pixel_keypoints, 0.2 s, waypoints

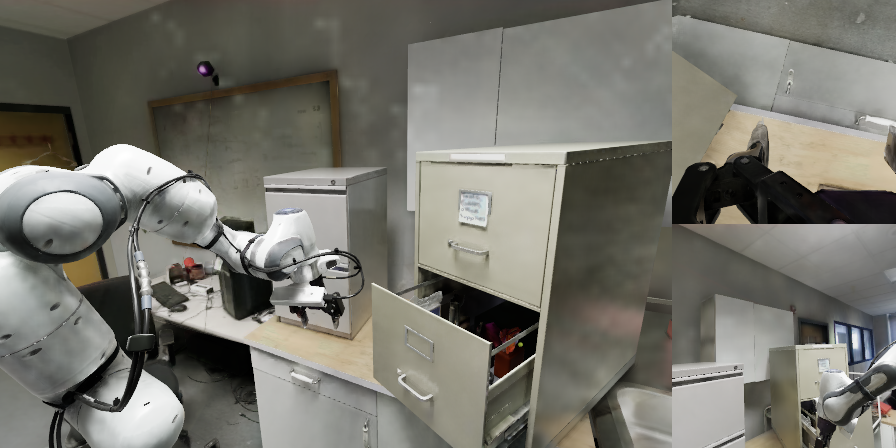R -40 276 892, 20 89 41, -93 5 36, 87. Camera 806, -4 -97 -24

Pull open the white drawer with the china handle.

R461621562495662567460672549
